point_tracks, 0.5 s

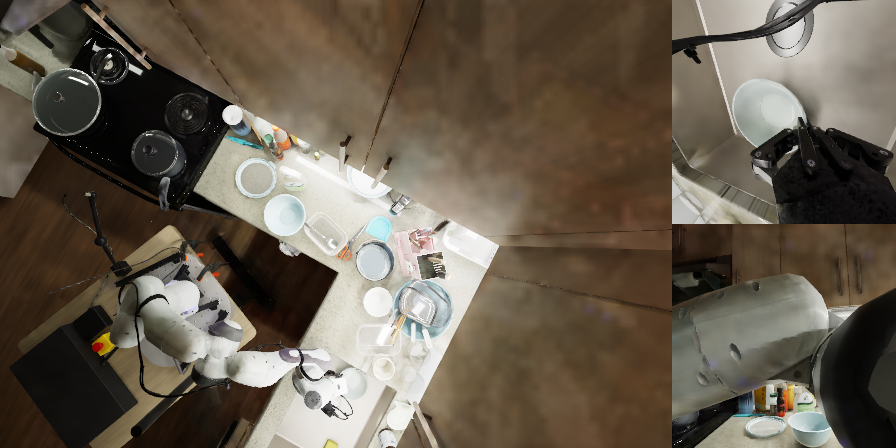R 19 734 1458, 31 20 93, -80 -47 37, 5. Camera 1555, 0 -6 -100
0: (331.9, 383.0, 1.347)
1: (342.1, 377.6, 1.453)
2: (337.9, 374.2, 1.463)

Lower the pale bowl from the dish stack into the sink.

0: (333.4, 383.4, 1.352)
1: (343.4, 377.7, 1.459)
2: (340.0, 374.9, 1.467)
